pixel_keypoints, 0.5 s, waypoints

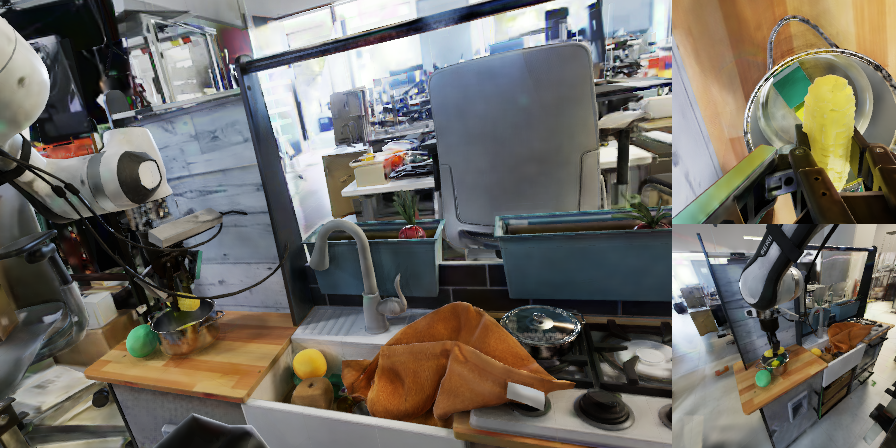R -309 156 818, 18 94 29, -53 34 -77, 31. Camera 424, -19 -94 -30

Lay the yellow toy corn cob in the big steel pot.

R334557517356632502348640532
